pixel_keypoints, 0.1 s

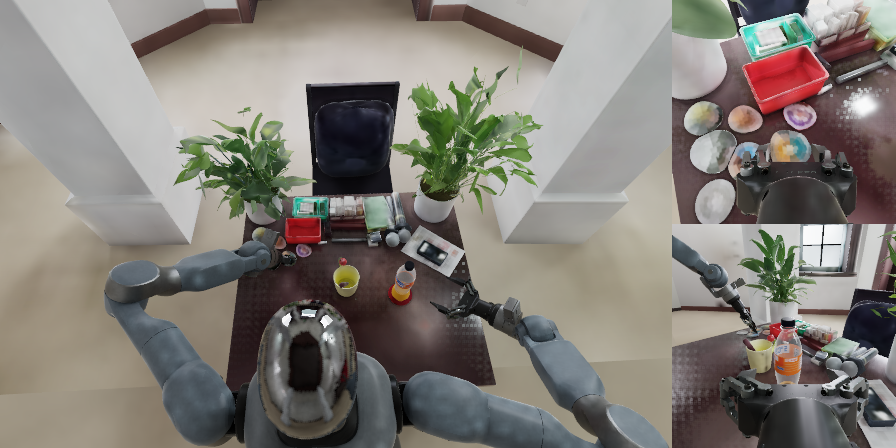R 324 208 1167, -74 -29 61, 61 -67 43, 102. L -183 127 1403, 22 10 97, 91 33 -24, 62. Camera 1299, -2 -55 -84

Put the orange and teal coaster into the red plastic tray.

R638622500591621498612575502 L441548499460552501445544498
